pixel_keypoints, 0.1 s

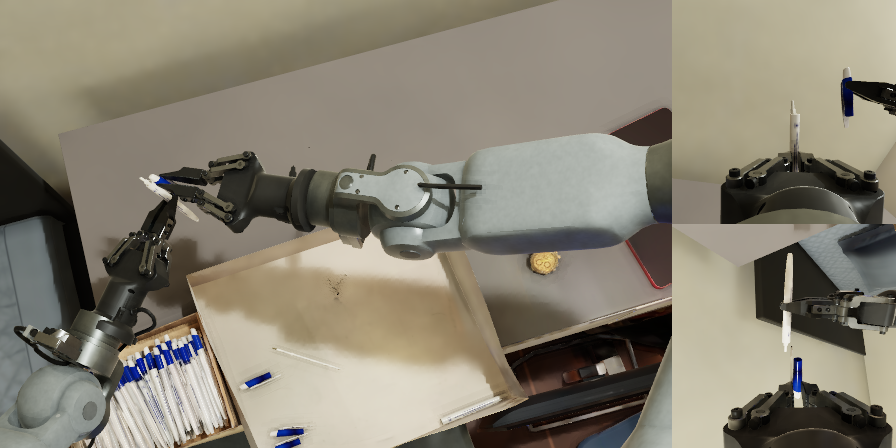R -202 -50 989, -93 -14 33, -24 93 -29, 11. L -214 -30 1081, 37 -88 29, 81 16 -56, 9. Camera 1248, 0 -26 -96

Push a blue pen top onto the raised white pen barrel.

R406447504317410497311433500 L295590500342467502330464498
